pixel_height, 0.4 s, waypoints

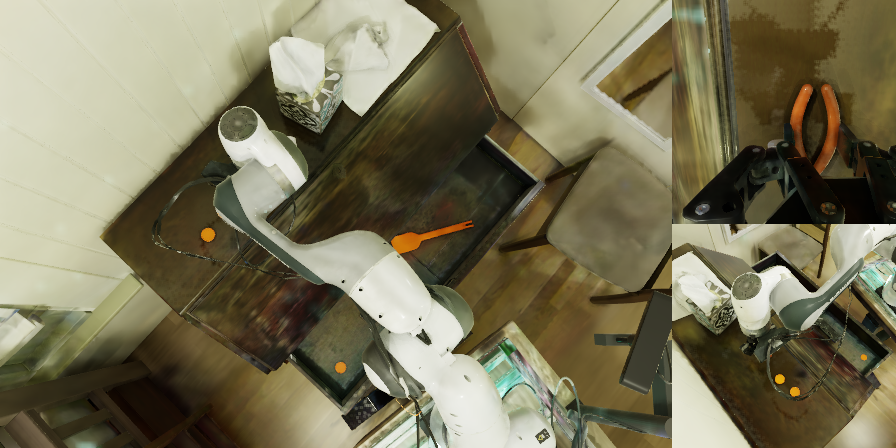R -171 1177 319, 0 100 -1, -74 1 67, 41. Camera 1576, 0 98 18, 100 0 0

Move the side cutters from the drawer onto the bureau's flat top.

R266178400500500500460
